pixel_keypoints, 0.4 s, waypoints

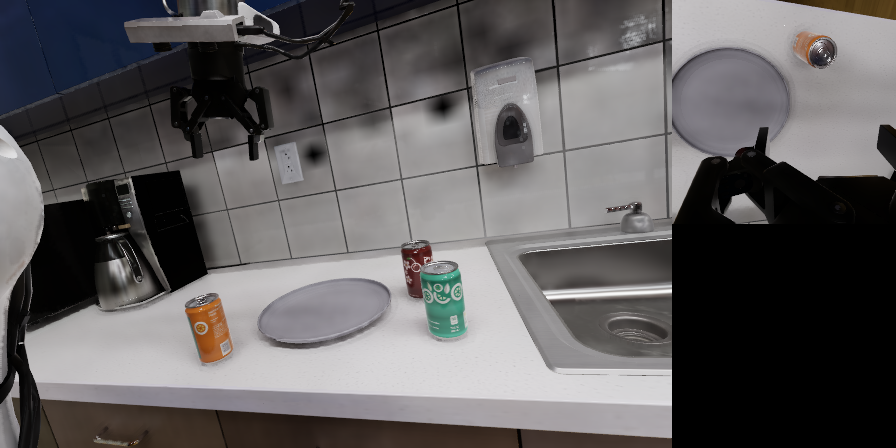R -171 -99 508, -1 95 32, -99 -6 13, 87. Camera 275, -19 -97 -17

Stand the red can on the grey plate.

R413299528457417523394421533
